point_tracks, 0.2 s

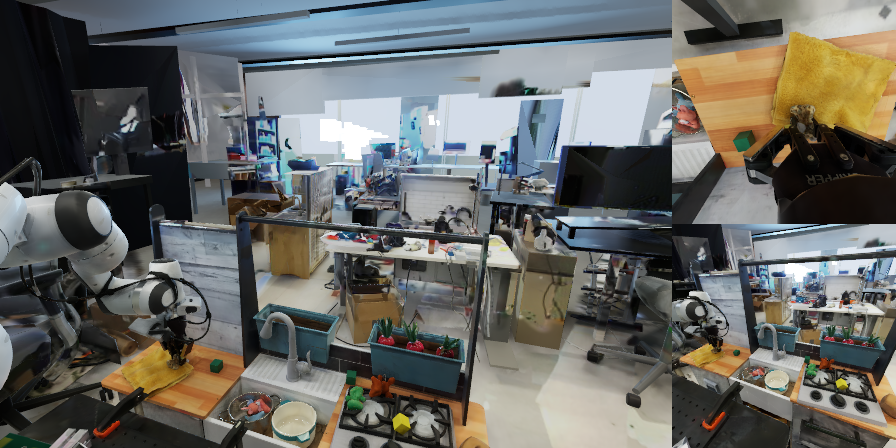R -511 441 1041, 0 97 25, -92 -10 39, 29. Camera 840, 0 -97 -26
0: (173.7, 327.2, 1.011)
1: (184.0, 362.0, 1.031)
2: (173.0, 358.0, 1.051)

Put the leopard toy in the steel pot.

0: (173.7, 326.2, 1.010)
1: (180.7, 359.9, 1.036)
2: (176.2, 358.3, 1.044)
